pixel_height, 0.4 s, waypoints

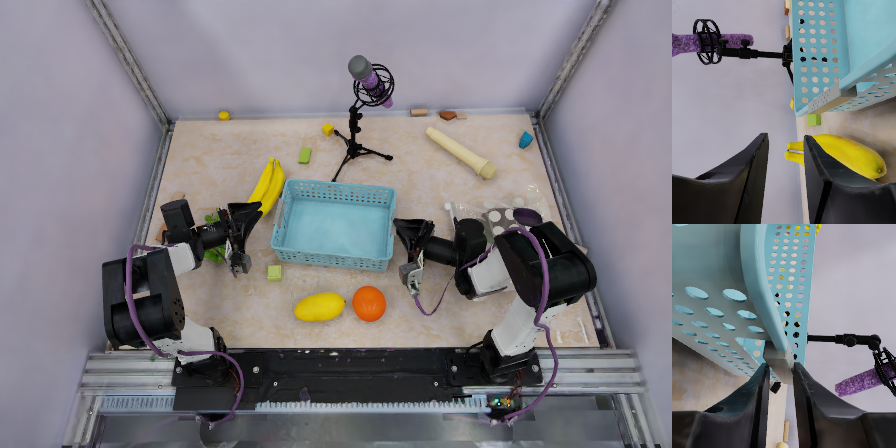R 123 879 477, -90 19 40, -10 -97 22, 17. L -213 834 500, 91 14 38, -5 97 -23, 27. Camera 964, -3 87 48, 100 3 0

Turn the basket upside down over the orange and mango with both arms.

R402222084499488500494 L264216109500500500499
